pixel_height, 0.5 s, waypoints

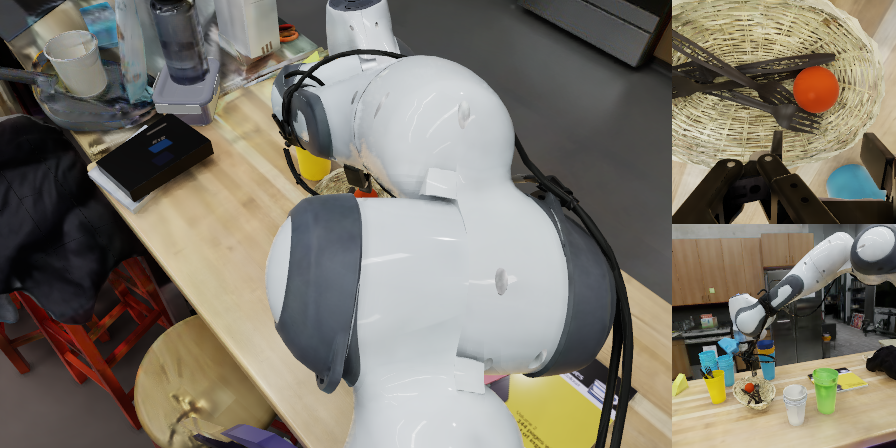R 53 703 667, 10 99 6, 44 -10 89, 60. Camera 813, -1 78 62, 100 1 0

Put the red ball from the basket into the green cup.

R365170107501505508499
